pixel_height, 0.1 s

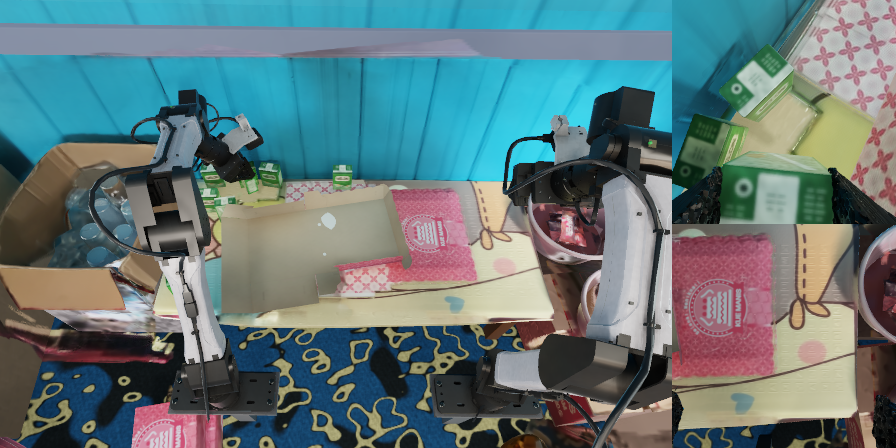R 363 536 421, 2 88 47, 100 0 -3, 94. L -212 732 644, 44 85 30, 55 1 -84, 50. Camera 854, 1 83 55, 100 -1 0

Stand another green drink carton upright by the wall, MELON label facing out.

R539193318 L248153183500494498493
